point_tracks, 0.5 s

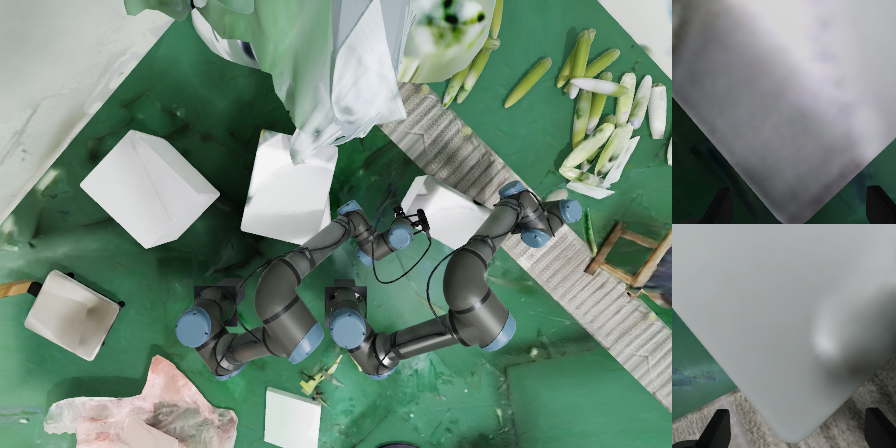R 649 -33 1398, -32 3 95, -35 -93 -9, 87. L 272 -16 1392, 24 -18 95, 35 93 9, 87. Camera 1565, 0 10 -99
0: (523.2, 214.1, 1.284)
1: (502.4, 228.2, 1.402)
2: (494.2, 203.2, 1.393)
10: (402.5, 225.7, 1.278)
11: (408.8, 232.5, 1.397)
12: (399.9, 207.4, 1.388)

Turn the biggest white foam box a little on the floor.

0: (524.8, 215.4, 1.259)
1: (503.5, 229.7, 1.377)
2: (495.1, 204.1, 1.367)
10: (405.0, 225.8, 1.255)
11: (411.1, 232.9, 1.374)
12: (402.1, 207.2, 1.365)
